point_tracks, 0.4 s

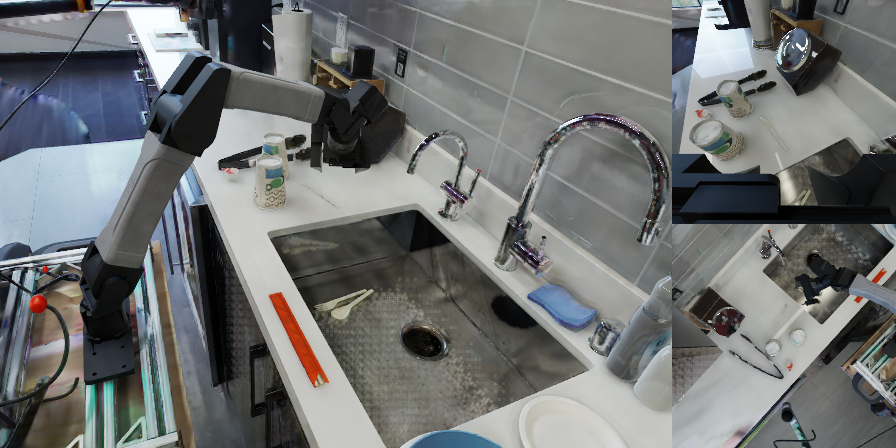R 6 -120 1029, -4 4 100, 100 3 4, 74. Camera 611, 8 -83 -56
0: (341.9, 160.3, 0.909)
1: (317.7, 169.1, 1.027)
2: (360.0, 170.4, 1.031)

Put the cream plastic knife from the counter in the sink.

0: (347.7, 177.2, 1.005)
1: (312.2, 185.5, 1.104)
2: (349.1, 182.8, 1.133)
